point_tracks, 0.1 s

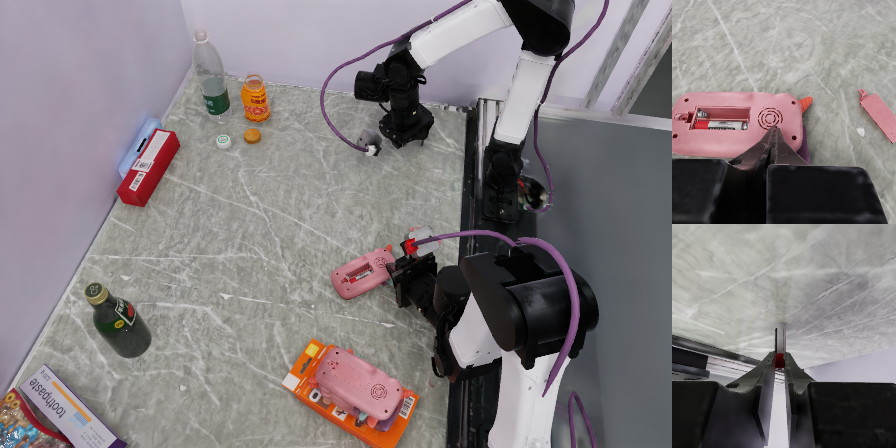R 189 -198 1146, 17 46 87, -58 -66 47, 9. L 101 78 946, -48 -57 67, 87 -41 28, 0. Camera 850, 1 -59 -81
0: (418.8, 99.0, 1.042)
1: (424.8, 139.2, 1.139)
2: (416.2, 131.6, 1.153)
10: (429.8, 310.7, 0.866)
11: (395.0, 264.1, 0.949)
12: (385.9, 268.8, 0.944)

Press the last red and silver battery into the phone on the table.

0: (420.9, 94.8, 1.024)
1: (426.4, 135.8, 1.121)
2: (420.4, 130.7, 1.131)
10: (429.8, 311.9, 0.867)
11: (394.9, 266.4, 0.952)
12: (385.9, 271.0, 0.946)
